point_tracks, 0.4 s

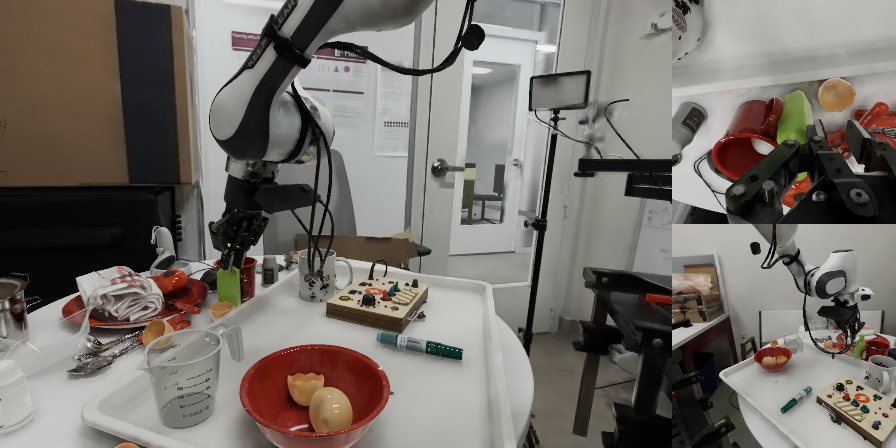R -191 72 681, -27 92 29, -48 13 -87, 23. Camera 306, 2 -98 -18
0: (245.1, 202.1, 0.647)
1: (240.0, 260.8, 0.700)
2: (223.3, 266.1, 0.663)

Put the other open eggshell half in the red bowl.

0: (239.4, 207.6, 0.653)
1: (236.1, 265.8, 0.706)
2: (218.8, 271.2, 0.669)
